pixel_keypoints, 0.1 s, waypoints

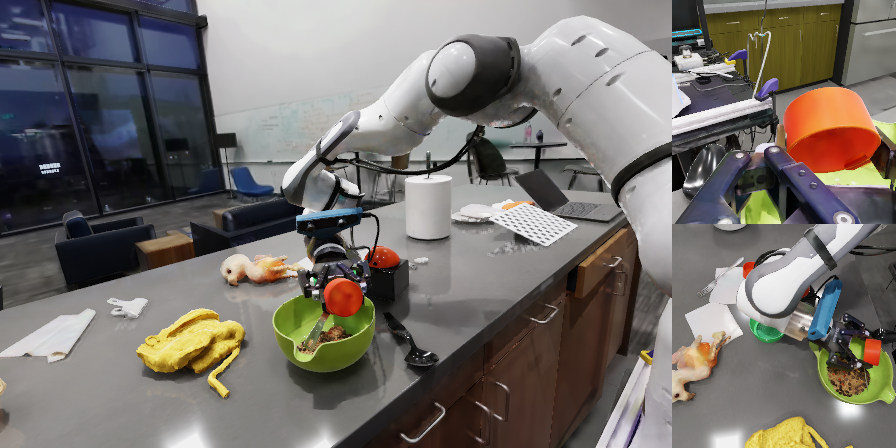R 12 134 581, 19 45 -87, -98 13 -15, 64. Camera 397, -8 -96 -25

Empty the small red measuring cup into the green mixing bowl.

R490551506513602499488607509
